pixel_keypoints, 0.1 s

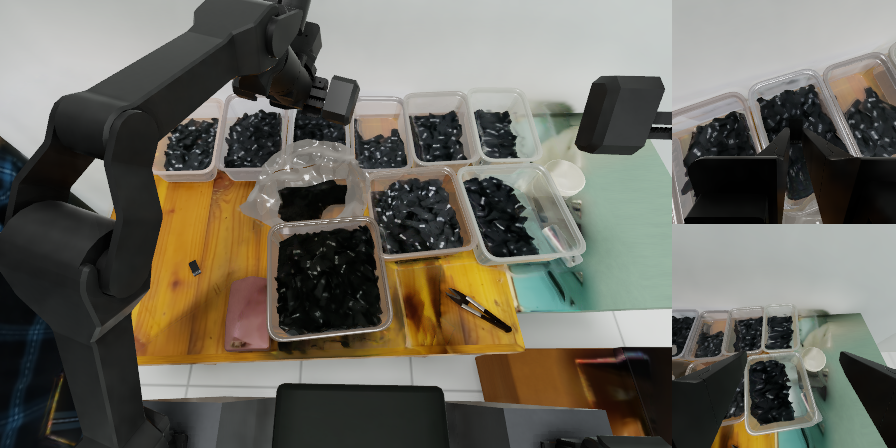R 311 -114 349, 4 -38 92, 100 4 -3, 86. L -49 -203 574, 17 -5 98, 94 30 -15, 8. Camera 531, 0 -44 -90

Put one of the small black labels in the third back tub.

R895355500747333500850337500 L462290582486327567476323565
